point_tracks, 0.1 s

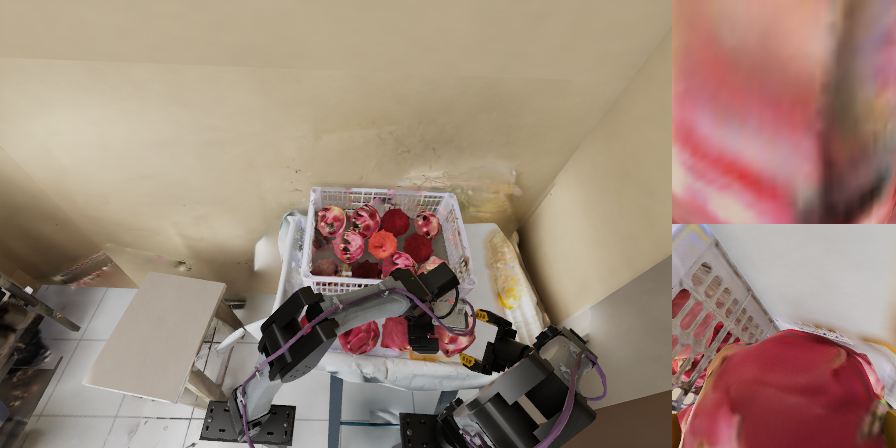R 329 274 784, -52 -6 85, -37 92 -16, 85. L 233 258 802, 42 58 70, -13 80 -58, 88. Camera 885, 2 -62 -78
0: (519.5, 356.3, 0.681)
1: (476.5, 315.3, 0.792)
2: (463.6, 357.0, 0.775)
10: (417.9, 308.0, 0.717)
11: (430.0, 349.1, 0.770)
12: (428.3, 306.3, 0.833)

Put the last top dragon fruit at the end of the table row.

0: (510.2, 361.2, 0.696)
1: (470.6, 324.7, 0.814)
2: (457.0, 364.5, 0.787)
10: (425.4, 311.3, 0.725)
11: (435.5, 354.9, 0.771)
12: (434.6, 314.0, 0.838)
